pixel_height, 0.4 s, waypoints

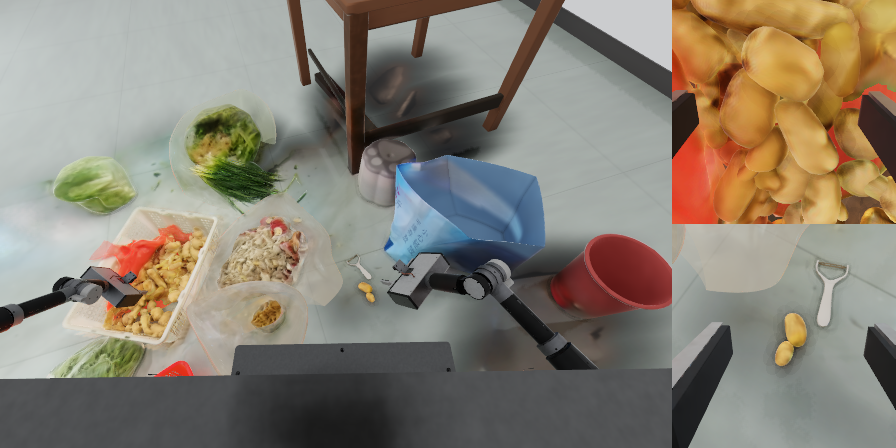R 140 811 326, -45 79 41, 66 -1 75, 50. L -736 982 359, -5 94 34, 81 24 -54, 60. Base. Camera 1097, -2 85 53, 100 3 0

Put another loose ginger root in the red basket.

R391275286500500500499 L148286063500505501501 B500500500
